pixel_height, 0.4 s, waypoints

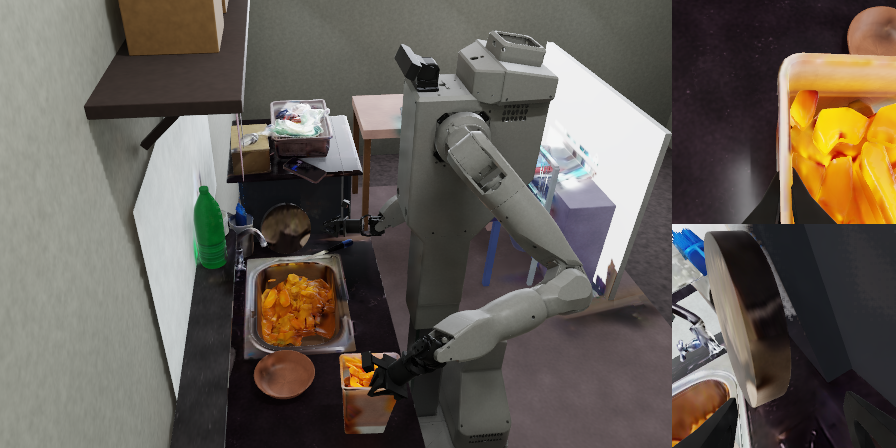R -46 1330 1927, -99 10 14, 17 40 90, 64. L 89 1184 984, -63 77 7, -2 -10 99, 5. Camera 1419, 0 56 83, 100 0 0

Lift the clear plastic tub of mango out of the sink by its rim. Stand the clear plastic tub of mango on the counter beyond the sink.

R324226091500500500502 L379413220500489499495
